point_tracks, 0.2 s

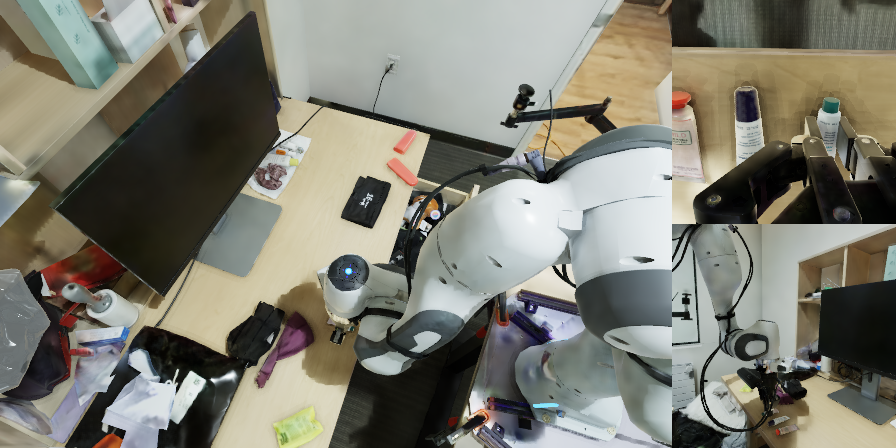R 21 252 902, 0 50 86, -34 81 -47, 17. Camera 921, 0 -51 -86
0: (345.2, 310.4, 0.798)
1: (346.8, 317.5, 0.911)
2: (341.8, 331.7, 0.893)

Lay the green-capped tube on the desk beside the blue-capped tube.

0: (344.3, 310.0, 0.798)
1: (345.0, 320.9, 0.906)
2: (342.3, 328.5, 0.897)
